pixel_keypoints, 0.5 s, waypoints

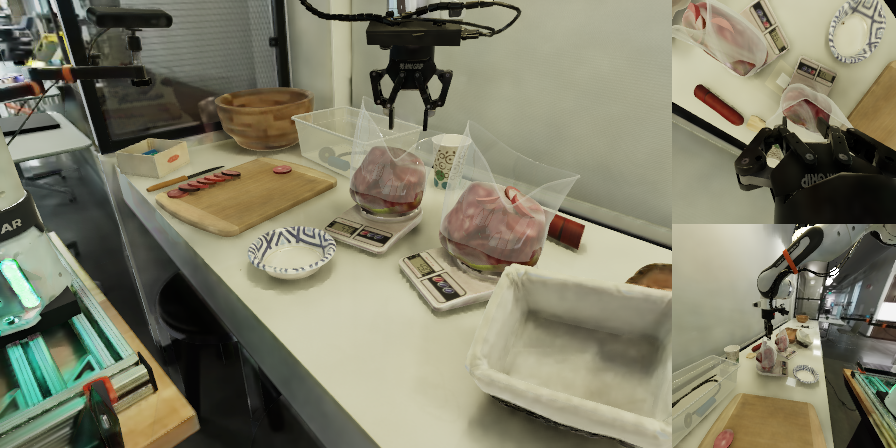R 131 -180 785, 3 89 46, -96 -10 25, 58. Camera 416, -3 -88 -47

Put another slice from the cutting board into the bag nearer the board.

R569210474587322477547320476
